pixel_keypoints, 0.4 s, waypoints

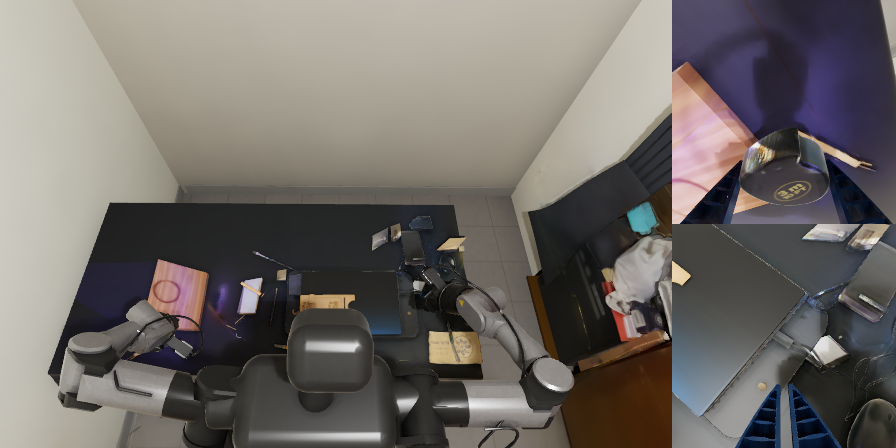R 294 239 1306, -35 9 93, 76 -56 34, 6. L -580 382 1318, -23 40 89, -48 75 -46, 61. Camera 1402, 0 -51 -86

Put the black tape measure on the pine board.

R609611500586609501589603499 L317618533319637537326622523
